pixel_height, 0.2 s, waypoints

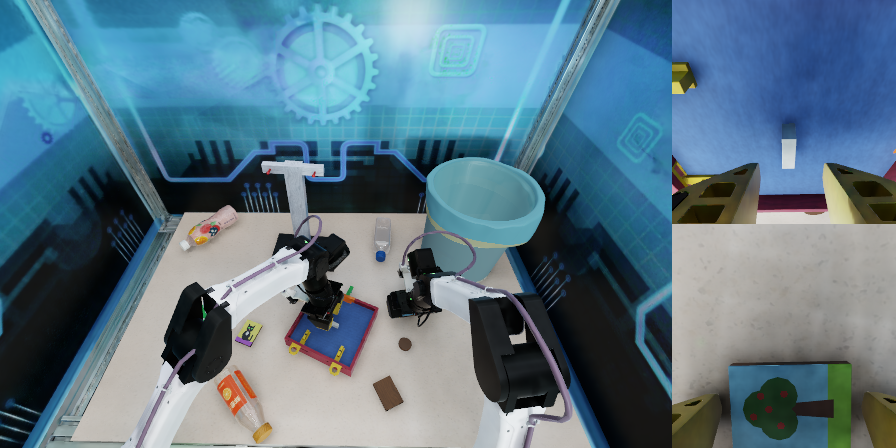R 190 794 445, -6 94 34, 99 0 16, 75. L -21 747 391, 23 97 -12, 43 1 90, 34. Camera 807, -1 72 69, 100 1 0

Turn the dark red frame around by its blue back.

R409307013500500500501 L332321045499502501499
